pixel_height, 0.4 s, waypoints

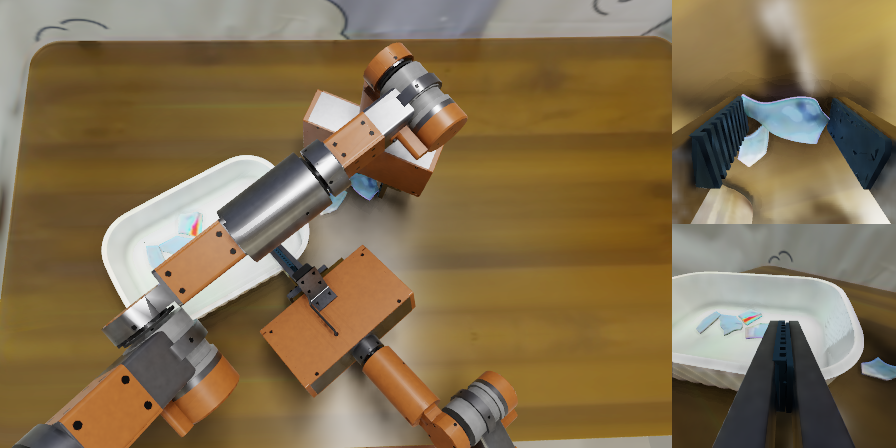R -46 693 155, -62 32 71, 76 1 65, 0. L 62 738 275, 0 100 0, 92 0 -39, 52. Camera 768, 3 96 27, 100 -3 0

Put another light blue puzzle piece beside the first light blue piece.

R281256075 L366179012500501500513
